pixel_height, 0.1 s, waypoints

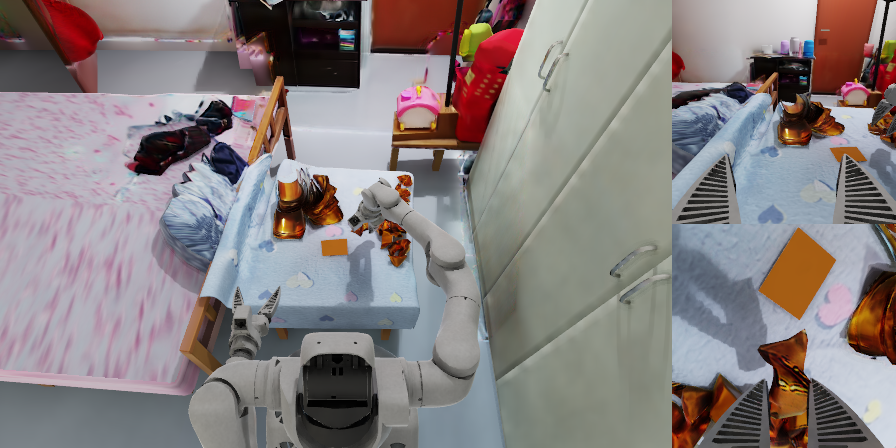R 89 1300 859, -4 96 28, -60 -24 76, 45. L -270 1139 516, 2 35 94, 100 -2 -1, 119. Camera 1381, -2 83 56, 100 2 0

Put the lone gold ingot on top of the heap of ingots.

R367225084500500501499
